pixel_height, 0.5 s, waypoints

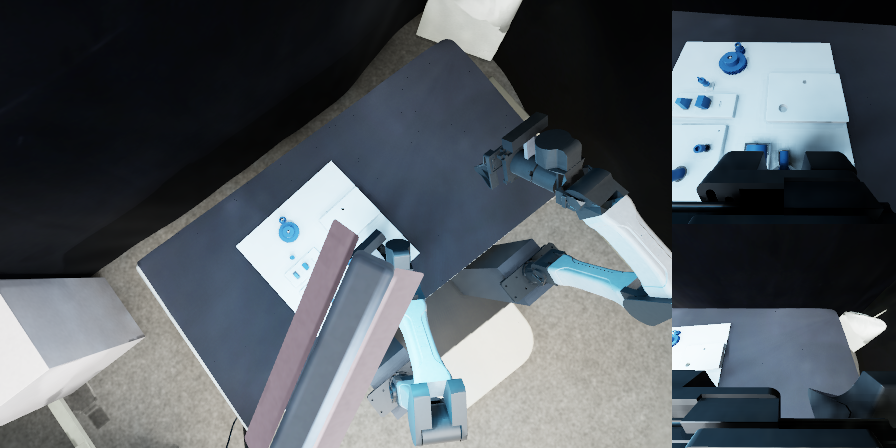R 371 843 266, -44 67 59, 80 0 60, 74. L 101 1045 39, -43 78 45, 73 0 69, 11. Camera 1075, 0 99 13, 100 0 0

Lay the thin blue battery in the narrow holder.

R491161231 L372259033501501500512
